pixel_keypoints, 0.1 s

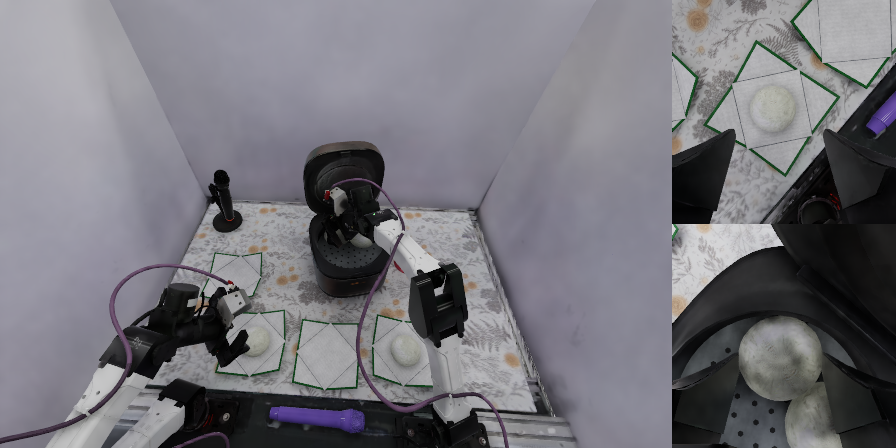R 5 26 912, -59 4 81, 64 -58 50, 80. L -243 268 692, 56 15 81, 59 62 -52, 91. Camera 850, 1 -66 -75

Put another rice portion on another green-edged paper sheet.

R526507476493526479512503479 L356673500414690497394632503
